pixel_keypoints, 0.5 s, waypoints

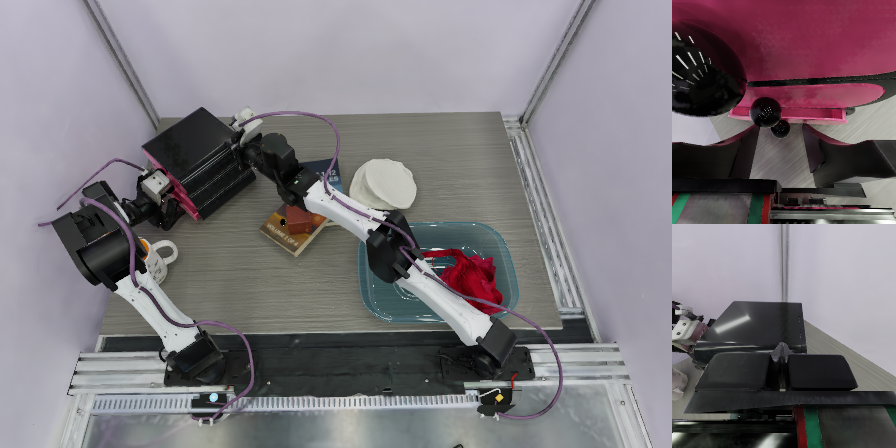R -264 -201 994, -77 -57 28, 63 -67 39, 0. L -443 -57 1096, 49 -43 76, 77 63 -14, 67. Camera 951, -1 -51 -86

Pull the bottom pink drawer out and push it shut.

R430425517394394525400387525 L300498498343477503332463496
